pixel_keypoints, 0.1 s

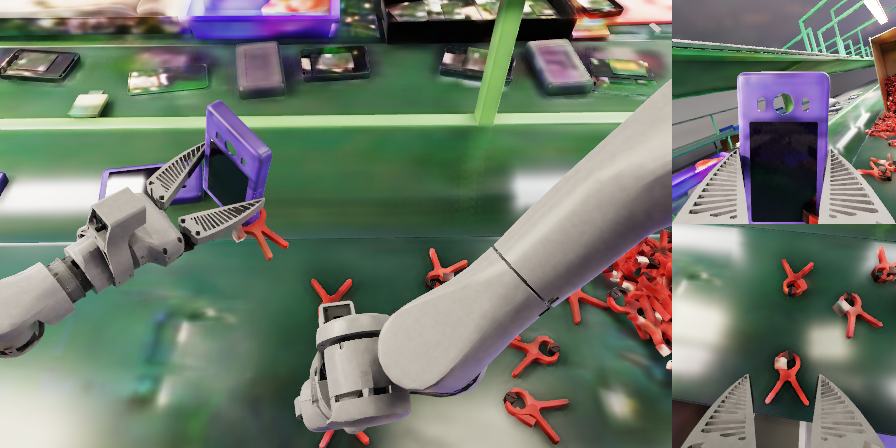R 3 250 778, -6 39 92, 99 -11 11, 86. L -153 -68 817, 69 -54 48, 69 69 -23, 109. Camera 813, 0 -67 -75

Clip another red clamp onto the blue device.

R511765500465788499544771500 L325496500415461505376398495
